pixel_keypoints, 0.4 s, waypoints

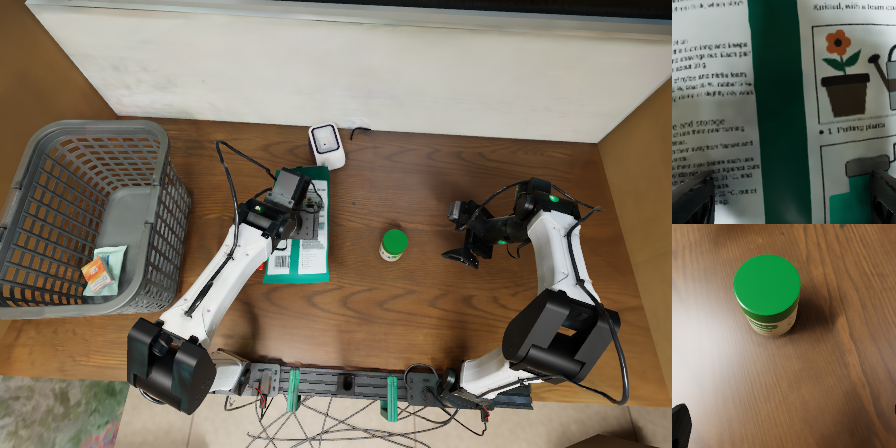R 272 30 804, -63 13 77, 30 -87 39, 97. L -88 -1 795, 11 1 99, 99 5 -11, 69. Camera 908, 2 -40 -92

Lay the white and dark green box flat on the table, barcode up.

R664511500610551502618489498 L475525643497524626466521621
